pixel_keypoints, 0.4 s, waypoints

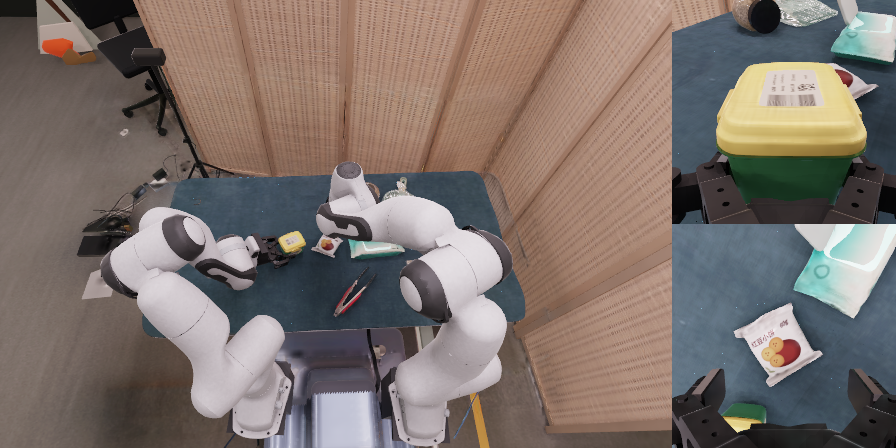R 8 0 1247, -8 45 89, 52 78 -35, 85. L -182 93 1353, 78 -16 60, 50 74 -45, 62. Camera 1242, 2 -53 -85

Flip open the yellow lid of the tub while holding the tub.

R497474509487479510503517509 L426543513456535515452524501
